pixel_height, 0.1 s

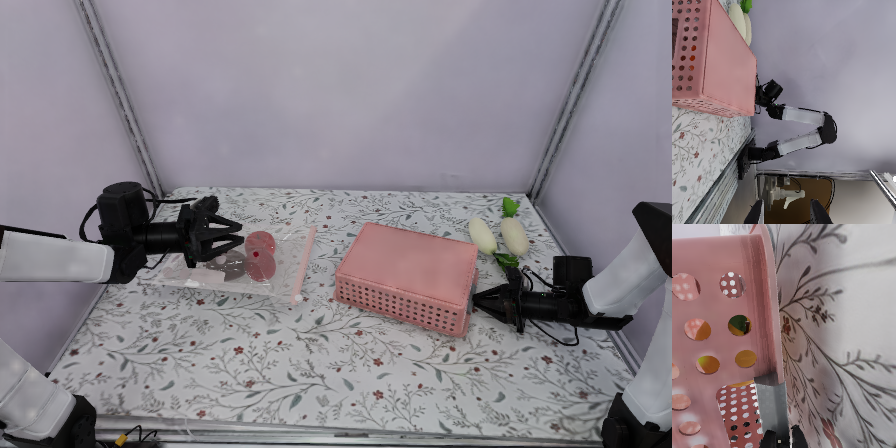R 298 639 499, -83 37 42, 31 93 -20, 7. L -186 443 499, 99 6 14, 6 -100 2, 25. Camera 668, -1 64 76, 100 1 0

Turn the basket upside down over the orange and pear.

R475301024496499491499 L236234226500500500501
